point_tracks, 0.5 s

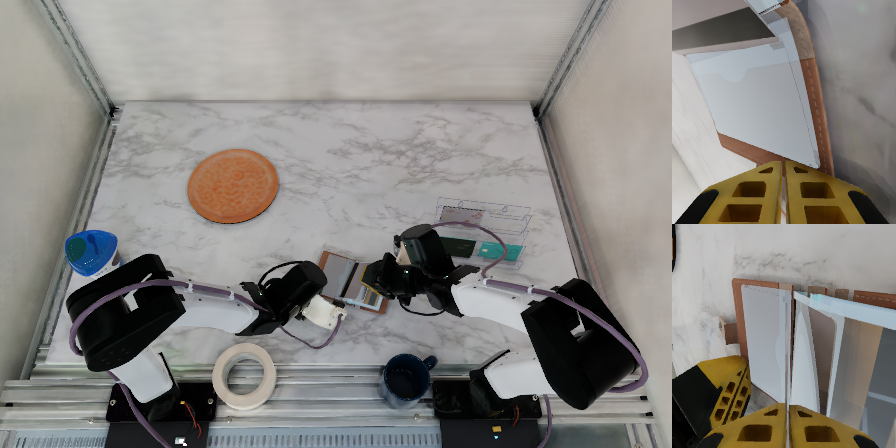R 61 116 977, -69 10 72, 64 56 53, 0. L -46 124 1007, 31 -15 94, -47 84 29, 0. Camera 944, 1 -51 -86
0: (411.6, 279.4, 0.891)
1: (362.2, 277.7, 0.972)
2: (368.2, 282.5, 0.983)
10: (291.7, 299.2, 0.894)
11: (312.2, 285.9, 1.010)
12: (316.4, 278.4, 1.004)

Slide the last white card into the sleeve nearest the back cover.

0: (413.1, 280.2, 0.888)
1: (363.7, 278.1, 0.970)
2: (369.5, 282.8, 0.980)
10: (289.5, 304.8, 0.900)
11: (309.0, 294.2, 1.016)
12: (313.5, 286.8, 1.011)
